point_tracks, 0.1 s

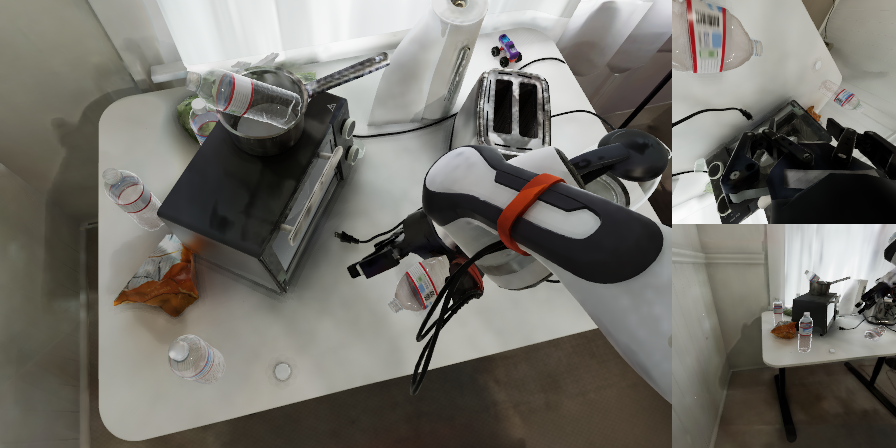R 47 62 730, -67 37 64, -54 35 -77, 88. Camera 856, 0 -41 -91
0: (420.3, 236.0, 0.653)
1: (378.4, 248.1, 0.771)
2: (347.3, 274.8, 0.688)

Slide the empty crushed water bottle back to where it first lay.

0: (429.0, 231.7, 0.661)
1: (387.5, 246.4, 0.780)
2: (367.1, 284.1, 0.699)
